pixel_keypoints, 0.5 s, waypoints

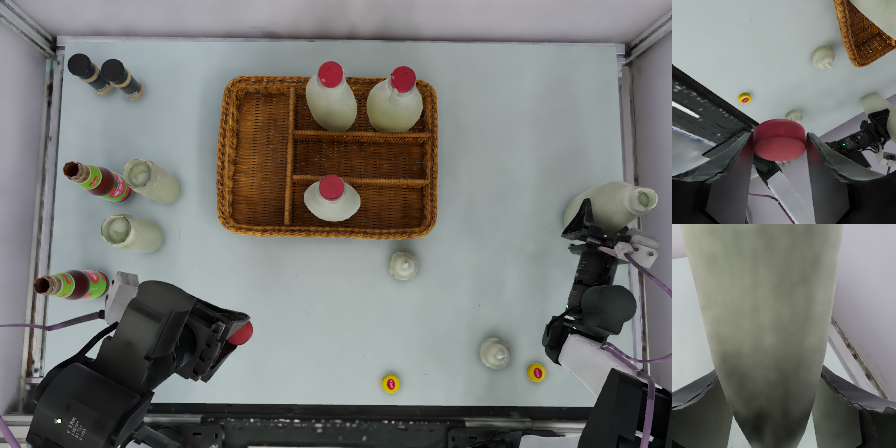R 463 -25 918, 32 -94 14, 95 32 -3, 47. L -140 141 705, 22 -15 96, 43 -87 -24, 38. Camera 1008, 0 -11 -99

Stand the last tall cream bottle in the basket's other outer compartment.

R756577458762469458790483459 L352713500403637502390679498
